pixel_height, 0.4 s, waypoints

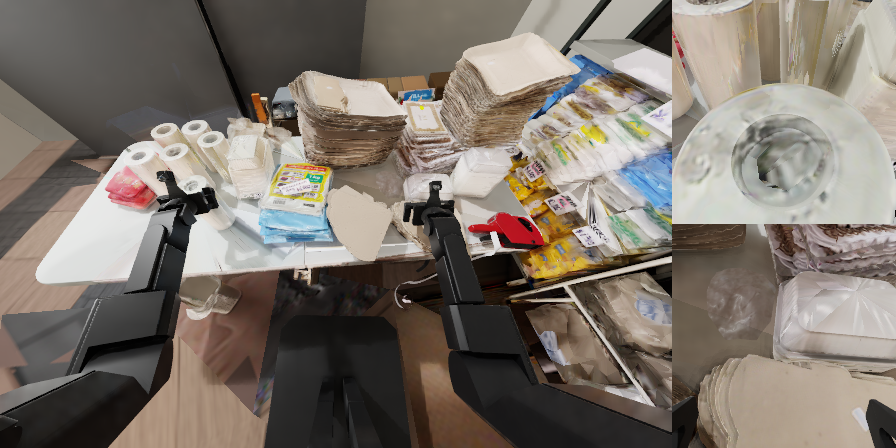R 298 518 381, 10 53 84, 99 -14 -3, 99. L -448 482 394, -23 43 87, 97 -1 26, 92. Base. Camera 652, 1 86 51, 100 -1 0

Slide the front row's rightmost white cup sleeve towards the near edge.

R422205134 L188207170500500502488 B500500500
